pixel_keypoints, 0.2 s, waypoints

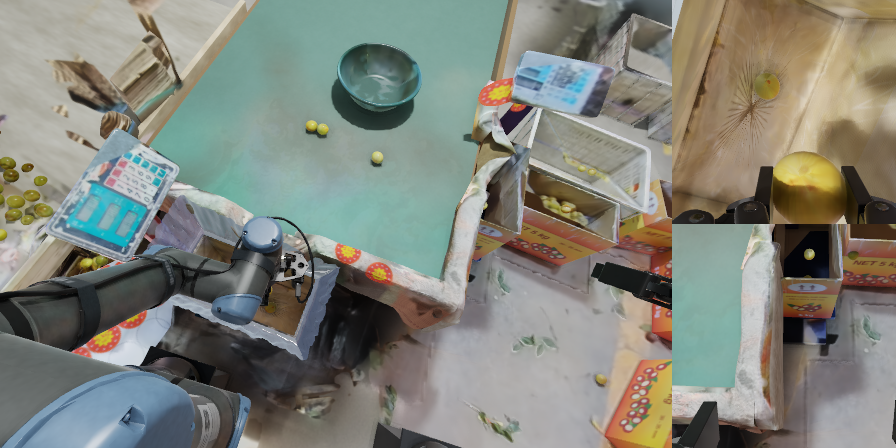R 412 80 459, 5 -9 99, 94 33 -2, 87. L -190 177 863, -17 52 84, 4 85 -52, 36. Camera 1240, 9 -39 -91

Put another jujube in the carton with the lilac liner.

R872629500751565500826604500 L429582535429614540429604518
